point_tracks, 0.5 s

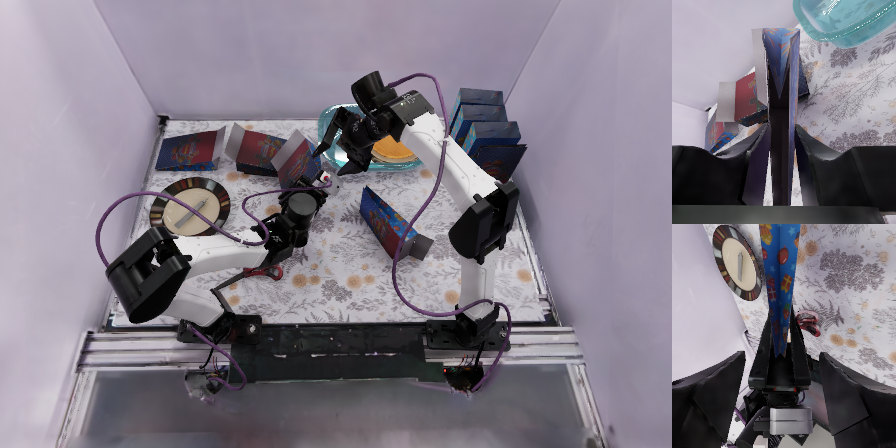R -15 -147 864, -59 16 79, 74 50 45, 69. L -94 -97 933, 9 -75 66, 74 49 46, 24. Camera 942, 1 -49 -87
0: (362.9, 143.7, 0.769)
1: (315.0, 149.6, 0.844)
2: (343.7, 171.5, 0.884)
10: (290.2, 220.9, 0.855)
11: (305.3, 190.1, 0.944)
12: (291.4, 180.6, 0.923)

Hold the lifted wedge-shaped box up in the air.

0: (345.7, 151.1, 0.810)
1: (300.9, 155.3, 0.883)
2: (328.8, 176.1, 0.925)
10: (290.2, 220.9, 0.855)
11: (301.5, 187.5, 0.938)
12: (295.3, 183.2, 0.929)
